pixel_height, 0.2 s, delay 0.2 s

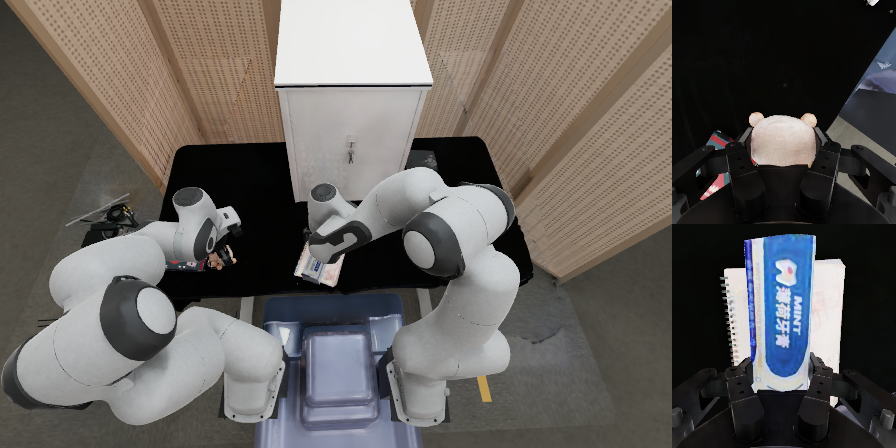R -27 1058 527, -3 100 -1, 95 2 -32, 49. L -344 994 468, 0 100 0, 55 0 -83, 58. Camera 1122, 2 86 51, 100 -2 0

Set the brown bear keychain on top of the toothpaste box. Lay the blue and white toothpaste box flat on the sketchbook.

R322249049501497498460 L224254127500500500460
